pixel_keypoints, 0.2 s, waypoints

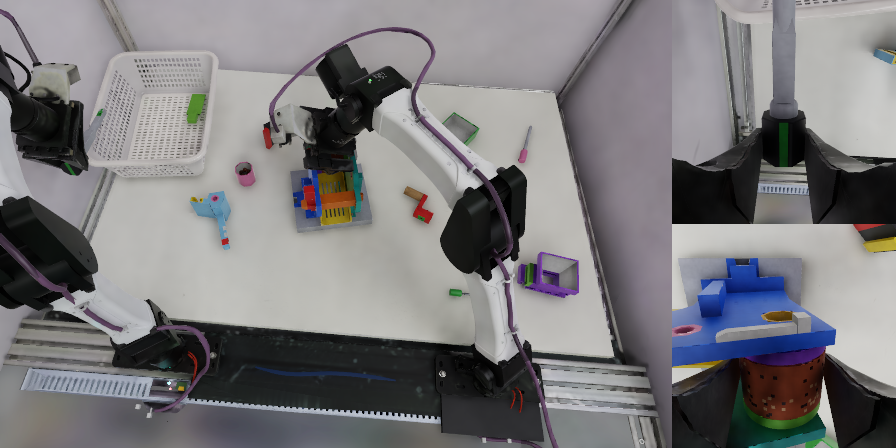R -20 -141 829, -51 24 83, -13 -97 21, 68. L -466 -112 730, -3 10 99, 100 5 2, 32. Camera 829, 1 -46 -89

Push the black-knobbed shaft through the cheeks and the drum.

R523357500492412505489380495 L176410467239438471228436474
